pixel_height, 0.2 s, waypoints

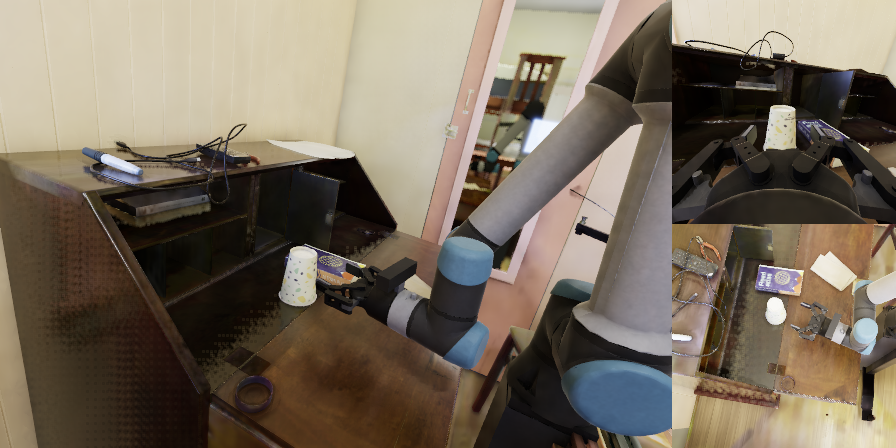R 50 334 628, -74 5 67, 66 -10 74, 85. Camera 433, 5 33 94, 99 -16 0

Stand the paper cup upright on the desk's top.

R335279091497500502501
